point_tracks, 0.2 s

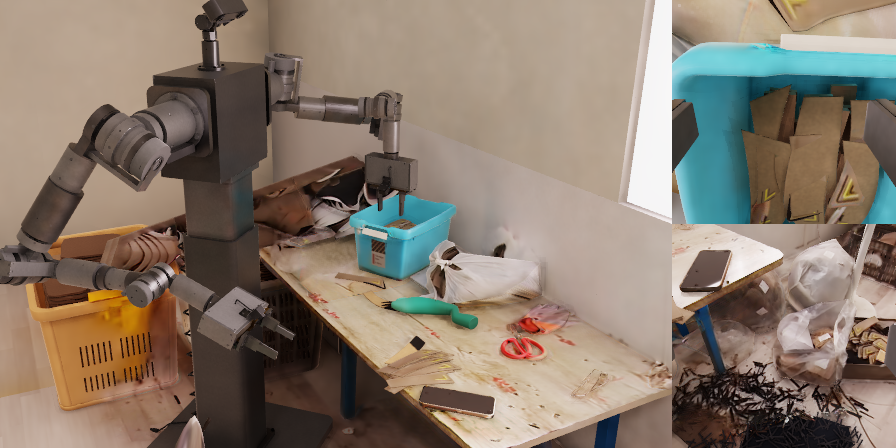R -116 250 1552, 87 46 -18, -35 31 -88, 80. L 159 -44 2166, 2 93 37, -82 -20 53, 63. Camera 927, 0 -94 -34
0: (232.1, 315.7, 1.574)
1: (290.1, 333.1, 1.596)
2: (270.2, 354.7, 1.508)
10: (391.0, 169.6, 2.121)
11: (378.5, 206.2, 2.188)
12: (403.0, 211.6, 2.144)

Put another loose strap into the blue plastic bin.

0: (232.0, 315.8, 1.574)
1: (290.0, 333.2, 1.596)
2: (270.2, 354.7, 1.508)
10: (387.8, 167.6, 2.106)
11: (376.0, 204.8, 2.172)
12: (400.2, 209.9, 2.127)
